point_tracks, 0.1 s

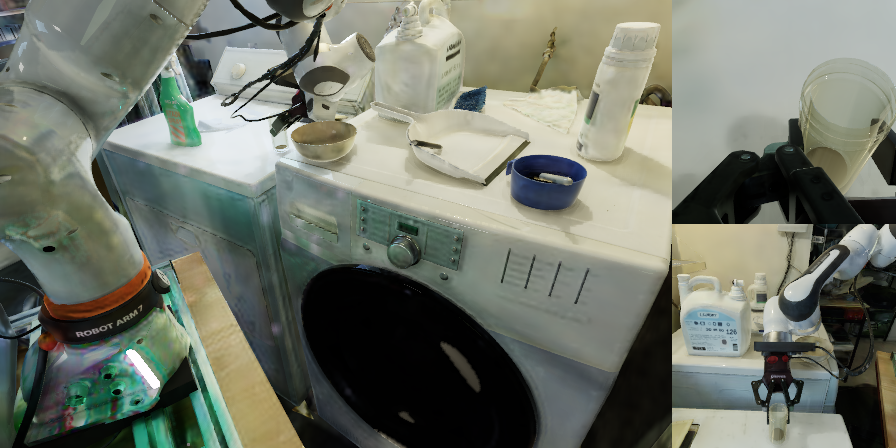R -153 -257 1058, -63 32 71, 51 -51 69, 44. Camera 347, -7 -83 -56
0: (304.9, 105.2, 0.973)
1: (271.9, 133.1, 1.035)
2: (286.5, 125.0, 1.080)

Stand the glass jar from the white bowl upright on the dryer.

0: (304.3, 105.5, 0.971)
1: (267.8, 135.6, 1.023)
2: (289.0, 123.5, 1.087)
